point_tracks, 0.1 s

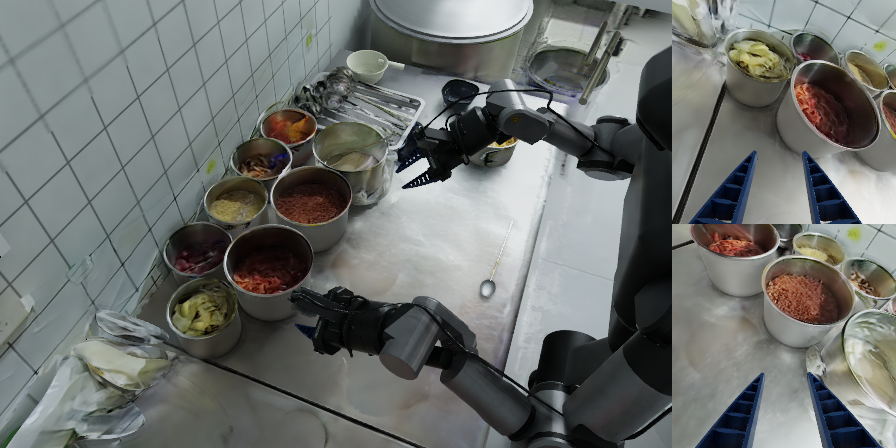R 159 -108 1304, -75 49 45, -28 -84 46, 41. L -59 175 1075, -69 1 72, 31 -90 30, 41. Camera 1109, 0 -64 -76
0: (447.1, 149.3, 1.250)
1: (408.6, 188.3, 1.290)
2: (399.8, 167.3, 1.318)
10: (349.2, 322.6, 0.988)
11: (310.3, 299.9, 1.084)
12: (299.9, 330.2, 1.066)

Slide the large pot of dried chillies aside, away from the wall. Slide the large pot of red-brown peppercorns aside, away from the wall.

0: (419.4, 158.9, 1.236)
1: (382.2, 198.7, 1.276)
2: (373.1, 177.3, 1.303)
10: (327.5, 299.9, 1.022)
11: (289.7, 282.6, 1.116)
12: (282.6, 312.1, 1.100)
